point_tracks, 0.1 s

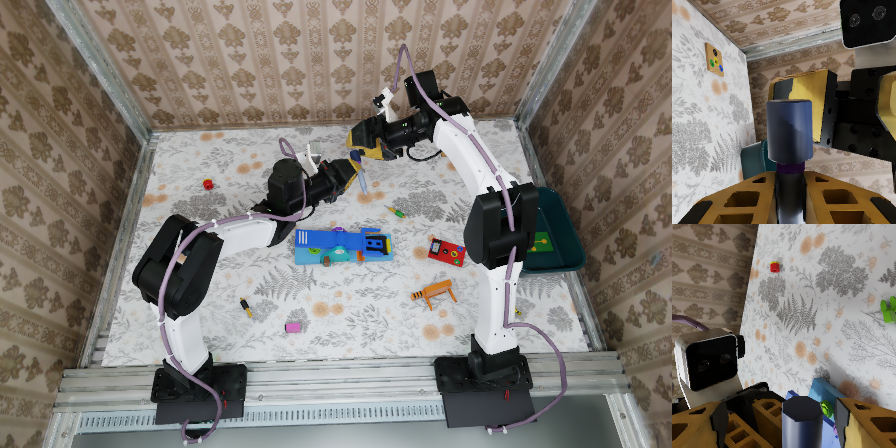R 48 -172 906, -84 18 51, 54 16 83, 56. L 43 -122 905, 83 -44 35, 17 -38 -91, 12. Camera 939, -2 -49 -87
0: (407.0, 131.5, 0.844)
1: (348.8, 142.0, 0.875)
2: (365.6, 152.6, 0.937)
10: (309.8, 191.8, 0.863)
11: (356.8, 165.9, 0.890)
12: (353.7, 173.1, 0.919)

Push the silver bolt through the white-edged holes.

0: (402.7, 135.3, 0.856)
1: (345.5, 145.9, 0.887)
2: (362.6, 156.3, 0.950)
10: (309.9, 191.8, 0.863)
11: (356.2, 167.3, 0.896)
12: (354.3, 171.8, 0.914)
